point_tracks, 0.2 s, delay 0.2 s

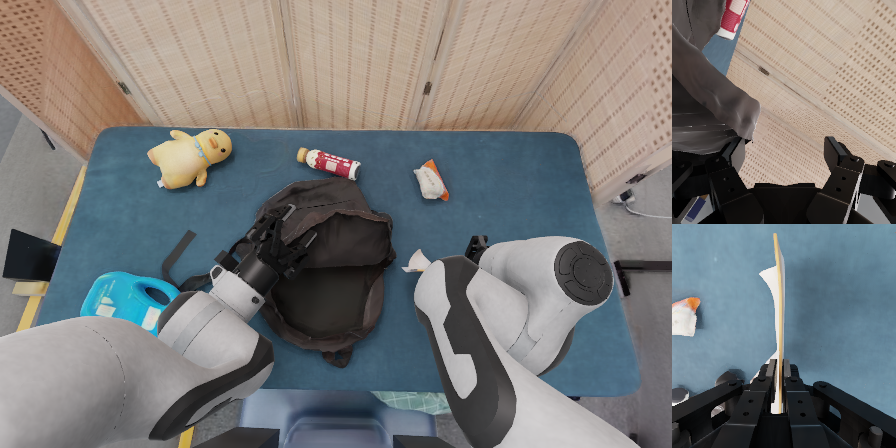R 259 91 717, -3 12 99, 2 99 -12, 5. L -71 -2 716, 59 -74 33, -47 -64 -60, 70. Camera 883, 0 -39 -92
0: (495.0, 270.6, 0.598)
1: (466.4, 263.5, 0.718)
2: (467.2, 276.3, 0.715)
10: (260.2, 270.5, 0.677)
11: (287.8, 208.0, 0.689)
12: (311.9, 237.3, 0.743)

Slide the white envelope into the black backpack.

0: (454.6, 292.8, 0.582)
1: (432.1, 276.7, 0.702)
2: (432.8, 287.1, 0.702)
10: (260.1, 269.7, 0.674)
11: (287.9, 207.0, 0.686)
12: (312.2, 236.7, 0.740)
